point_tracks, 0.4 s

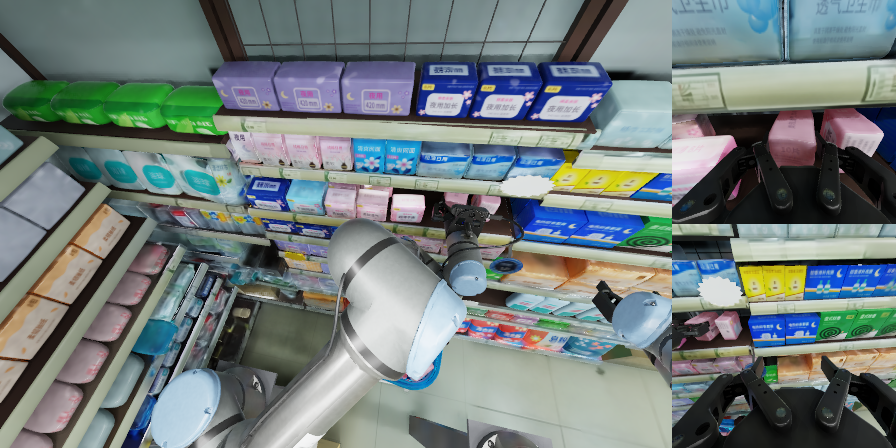R 625 140 577, 30 -51 81, 95 19 -24, 87. L 367 -72 825, 22 -67 71, 98 14 -17, 65. Camera 764, -10 -55 -83
0: (663.3, 335.6, 0.480)
1: (595.8, 282.6, 0.589)
2: (655.9, 294.9, 0.564)
10: (459.2, 226.9, 0.739)
11: (469.5, 202.4, 0.817)
12: (440.5, 199.0, 0.832)

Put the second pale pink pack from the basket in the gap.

0: (663.1, 335.6, 0.480)
1: (595.7, 282.6, 0.590)
2: (655.8, 294.9, 0.564)
10: (458.9, 224.9, 0.746)
11: (462.5, 200.0, 0.827)
12: (446.8, 198.2, 0.835)
